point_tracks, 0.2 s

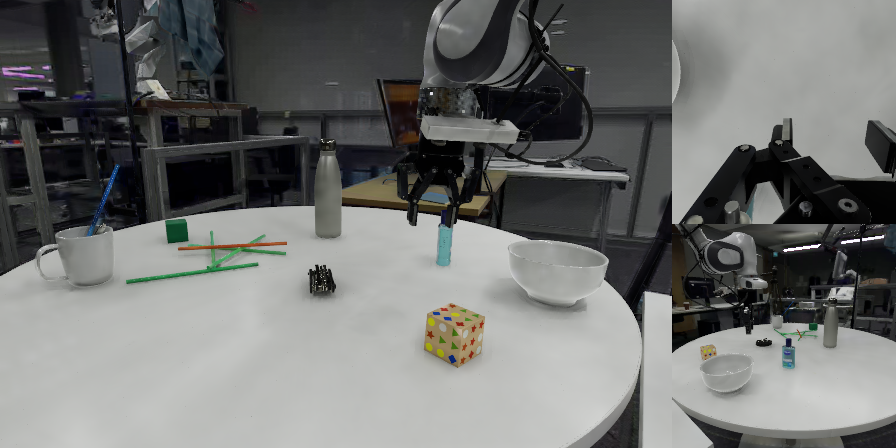R 163 -3 710, -6 97 23, -99 -4 -12, 61. Camera 302, 0 -97 -24
0: (439.9, 150.9, 0.682)
1: (454.0, 223.0, 0.715)
2: (408.3, 221.2, 0.705)

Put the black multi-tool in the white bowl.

0: (405.0, 157.0, 0.692)
1: (424.2, 227.2, 0.725)
2: (374.6, 226.5, 0.717)
